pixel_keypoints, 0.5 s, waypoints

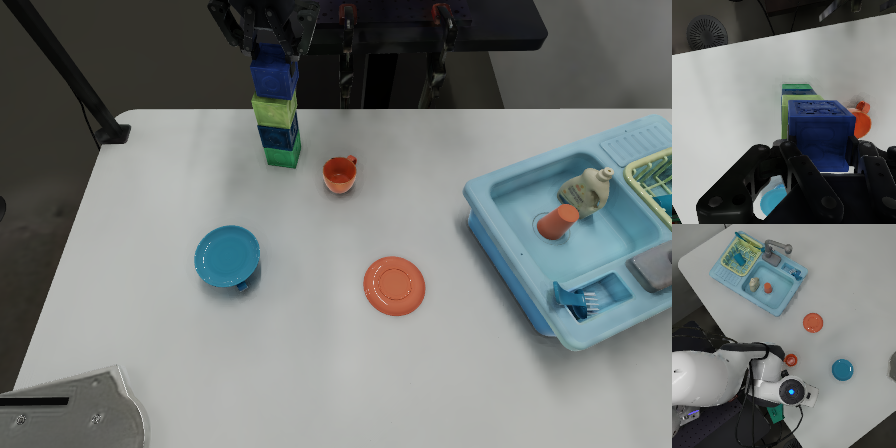R -89 -228 525, 1 46 89, 98 15 -9, 45. Camera 558, 0 -46 -89

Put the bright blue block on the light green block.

R416142492424268490441271497
